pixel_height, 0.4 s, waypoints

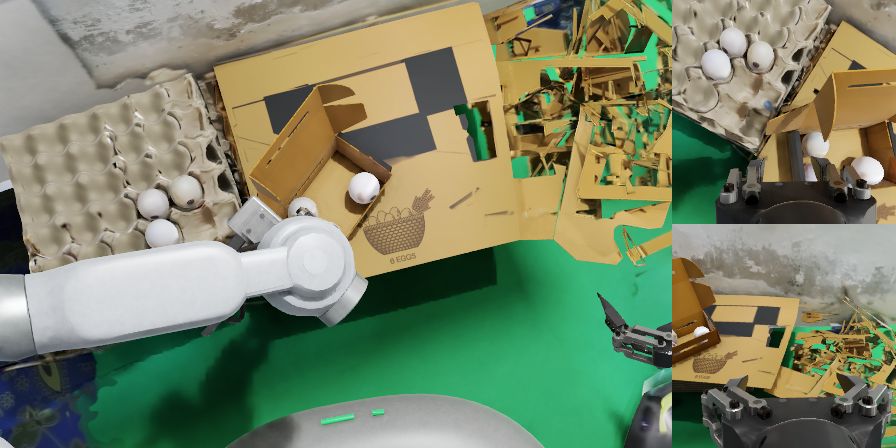R 347 1001 189, -30 60 74, 93 1 37, 97. L -67 1101 260, -13 94 30, 65 -15 75, 51. Camera 1382, 0 97 25, 100 0 0

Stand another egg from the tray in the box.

L243259276506519489501
